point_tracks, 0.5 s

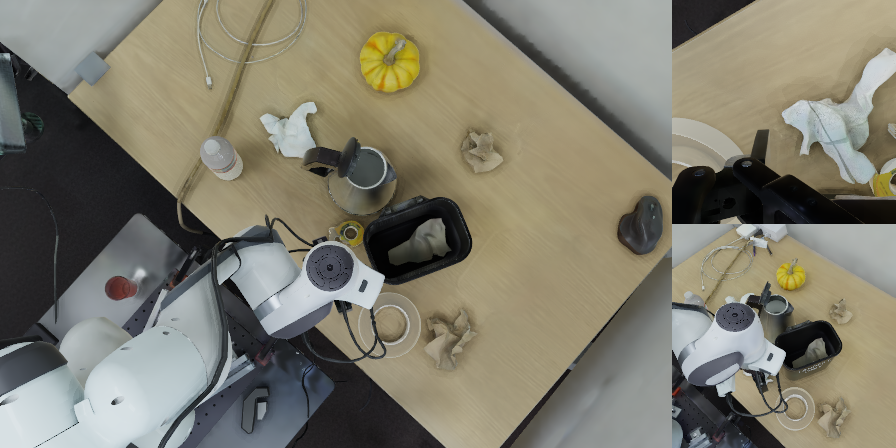R -7 103 1275, 0 11 99, -35 -93 10, 87. Camera 1354, 0 -10 -99
0: (332.3, 273.9, 1.156)
1: (341.7, 301.6, 1.270)
2: (323.0, 250.5, 1.281)

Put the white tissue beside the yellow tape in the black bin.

0: (333.8, 274.9, 1.200)
1: (344.6, 300.9, 1.314)
2: (323.7, 252.5, 1.325)
